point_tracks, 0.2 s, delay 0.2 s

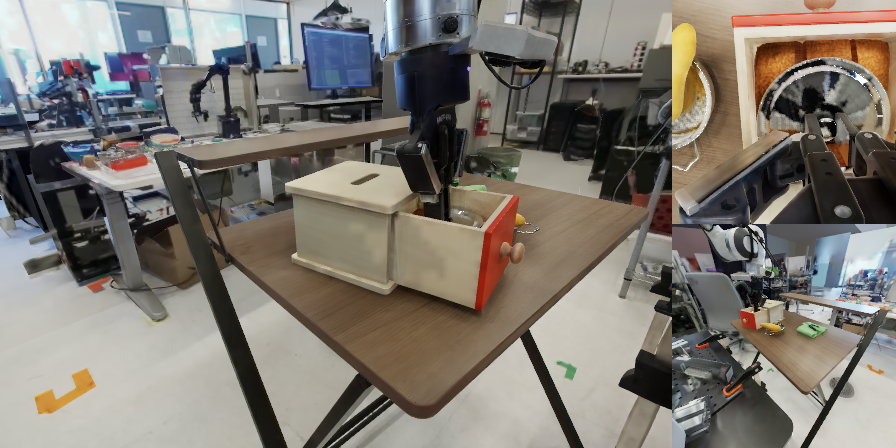R 118 -17 417, 13 94 31, -60 32 -73, 17. Camera 235, -3 -92 -38
0: (433.0, 101.4, 0.379)
1: (444.0, 204.9, 0.430)
2: (431.2, 214.5, 0.403)

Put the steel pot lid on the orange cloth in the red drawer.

0: (457.6, 102.3, 0.363)
1: (450.4, 210.5, 0.417)
2: (443.8, 215.7, 0.402)
